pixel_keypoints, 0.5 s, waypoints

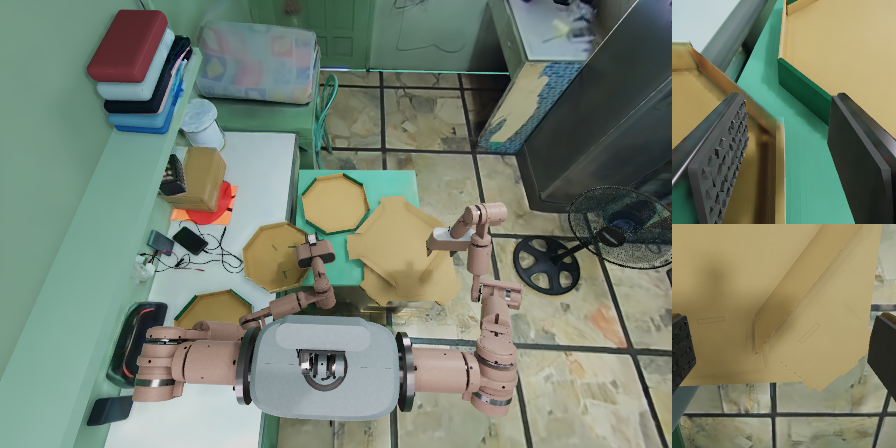R 406 112 1223, 1 43 90, 100 2 -2, 82. L -108 53 1367, -18 -49 85, 97 -20 9, 36. Camera 1345, 0 -43 -90

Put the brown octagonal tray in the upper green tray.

R613525499592541499615542499 L479550514481525513471528514
